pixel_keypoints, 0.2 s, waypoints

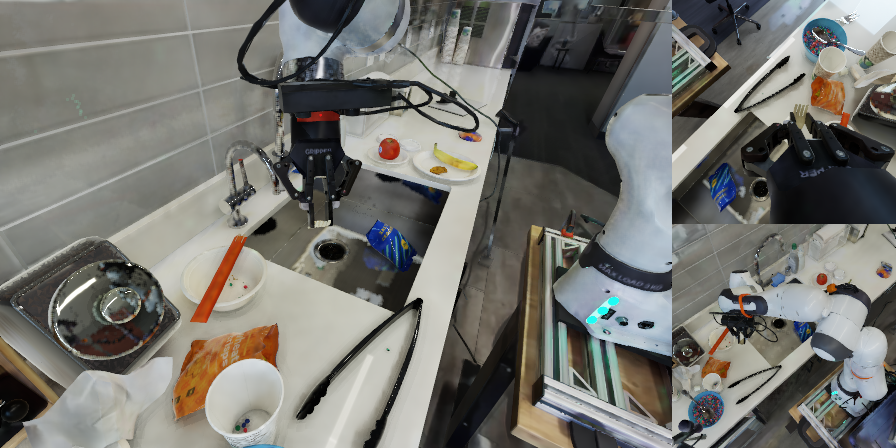R -24 -9 497, 5 99 15, -96 9 -26, 24. Camera 677, 6 -80 -60

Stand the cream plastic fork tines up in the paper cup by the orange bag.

R461378445475506405452507412
